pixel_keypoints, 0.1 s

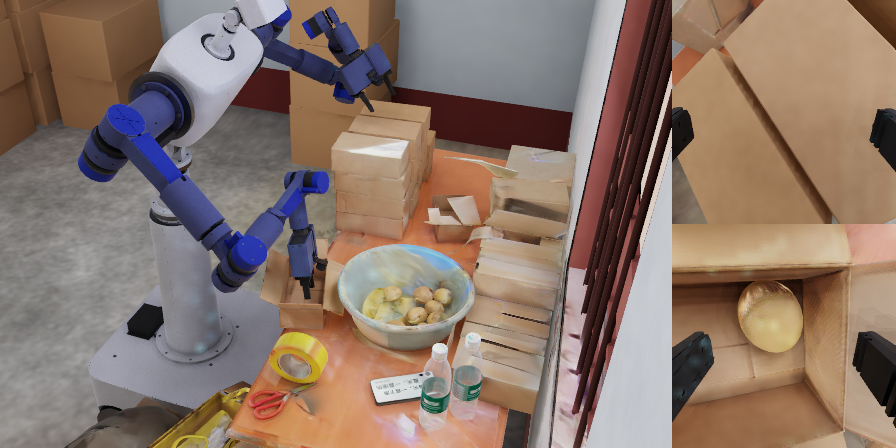R -68 164 1883, 13 94 31, -10 33 -94, 63. L 135 -370 2208, 51 79 33, -74 60 -29, 82. Camera 1293, 0 -83 -56

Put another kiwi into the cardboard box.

R469530497478583500473606496 L525263500
